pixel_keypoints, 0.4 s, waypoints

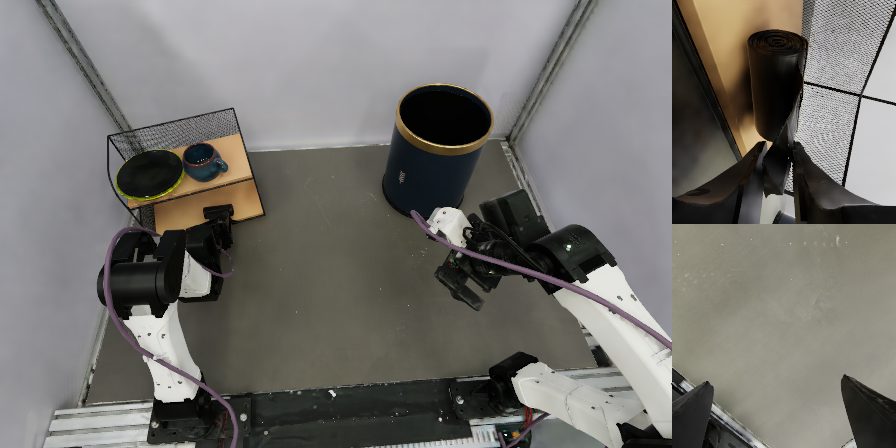R 246 95 710, -33 16 93, 56 -76 32, 88. L -297 -13 980, -24 -58 78, -9 -78 -61, 19. Camera 858, 0 -55 -84

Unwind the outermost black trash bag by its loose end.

R676571500 L389536496386486496389494485
